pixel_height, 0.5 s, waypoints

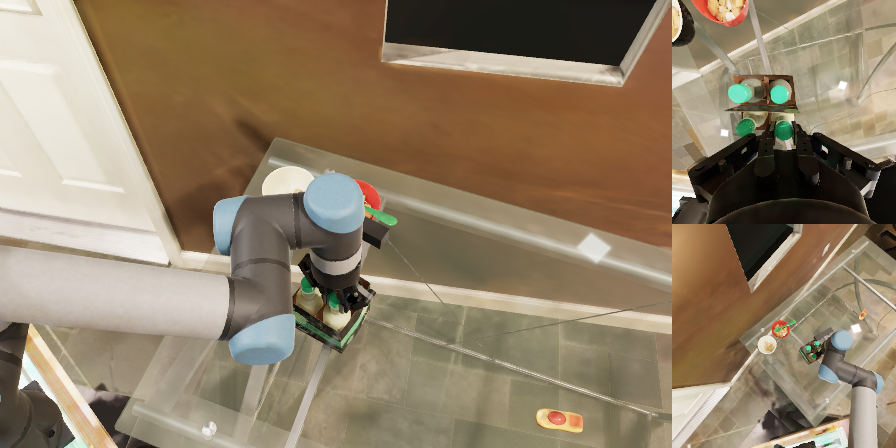R -2 913 435, 0 100 -1, 84 -1 -54, 23. Camera 1083, 0 84 54, 100 0 0

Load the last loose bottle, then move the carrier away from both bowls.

R375336170500464500477
